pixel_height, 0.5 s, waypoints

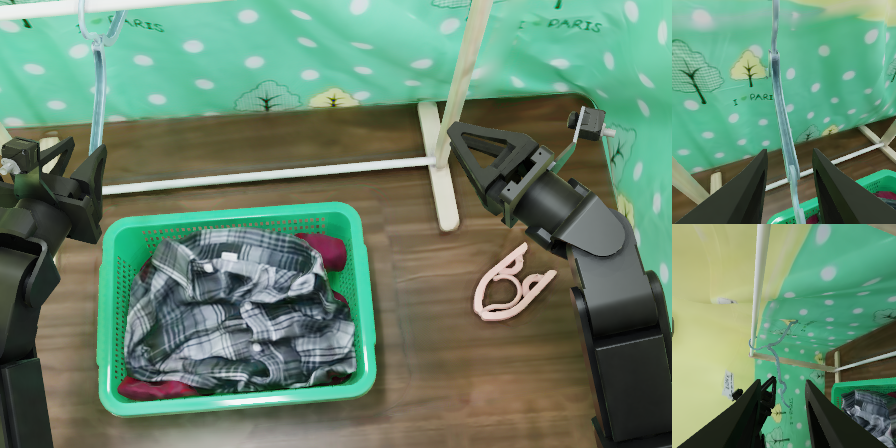R 127 748 412, -72 5 69, 21 97 15, 35. L -271 796 423, 26 24 93, 96 -4 -26, 35. Camera 1156, 0 92 39, 100 0 0

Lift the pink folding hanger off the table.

R461140408500500500501 L066161364499499504501
